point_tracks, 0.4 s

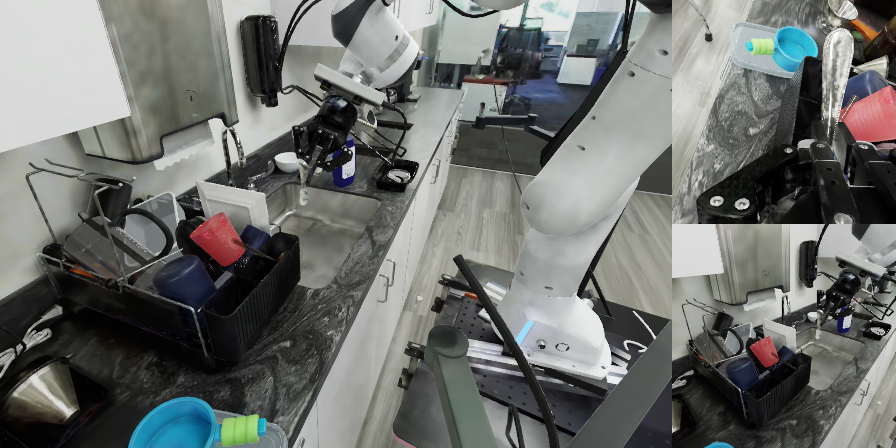R -58 -92 687, -41 88 -26, -91 -41 2, 12. Camera 741, 0 -85 -53
0: (331.4, 125.8, 0.718)
1: (313.3, 179.6, 0.687)
2: (298.2, 172.8, 0.687)

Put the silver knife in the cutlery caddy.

0: (313.2, 135.9, 0.667)
1: (279.1, 187.5, 0.632)
2: (270.1, 182.1, 0.636)
